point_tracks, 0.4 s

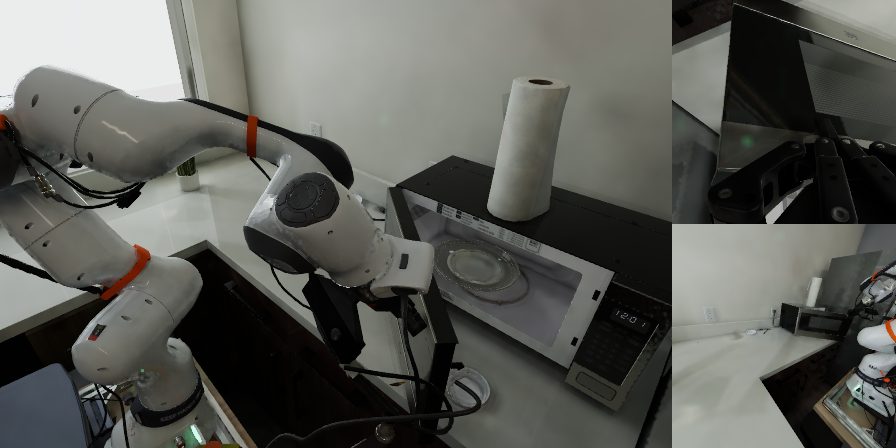R 128 156 651, 48 54 69, -41 -56 72, 1. Camera 751, 0 -85 -53
0: (385.0, 287.1, 0.567)
1: (416.6, 322.7, 0.643)
2: (409.8, 313.7, 0.658)

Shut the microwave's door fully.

0: (428.8, 297.1, 0.569)
1: (460.1, 323.7, 0.647)
2: (451.4, 315.0, 0.662)
